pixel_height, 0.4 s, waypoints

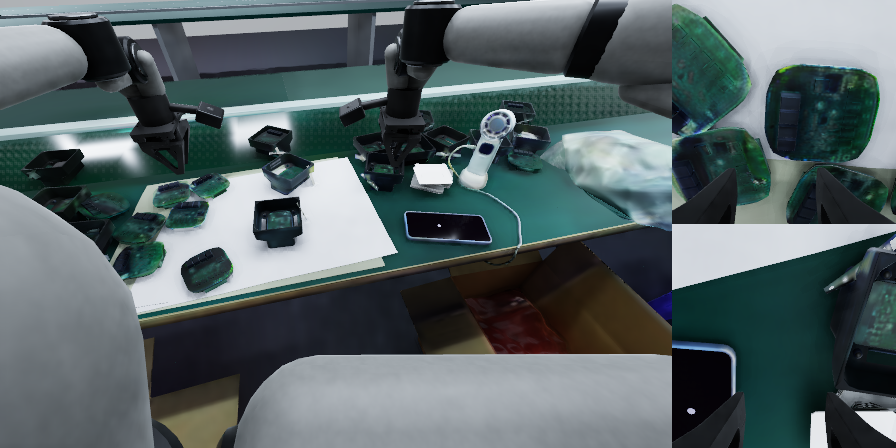R 114 296 477, 0 100 0, 1 0 100, 34. L -311 299 460, 0 100 0, 18 0 -98, 34. Base. Camera 418, -1 72 70, 100 1 0

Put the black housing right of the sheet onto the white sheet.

R394157121500500500501 L180164119500500500501 B519498500
